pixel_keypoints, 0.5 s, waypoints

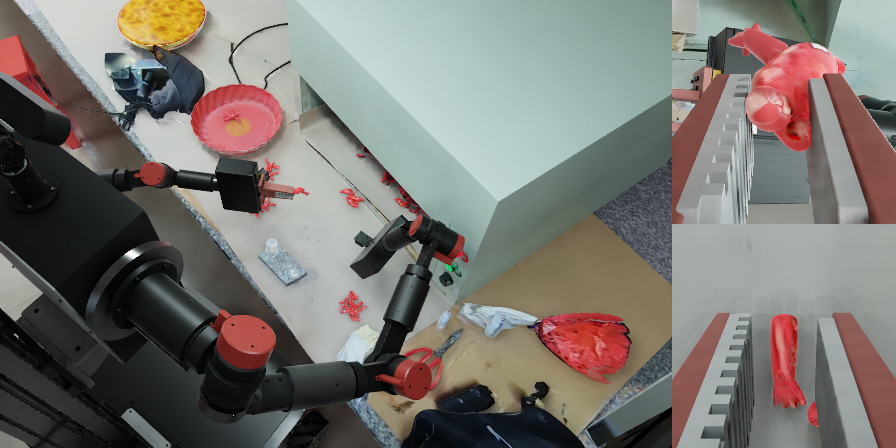R 64 81 1382, -33 25 91, 62 -67 41, 13. L -111 -73 1341, 99 13 -7, 2 -58 -81, 11. Camera 1248, 0 -54 -84

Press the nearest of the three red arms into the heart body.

R547535503524556504530546502 L402443500452451501453454499
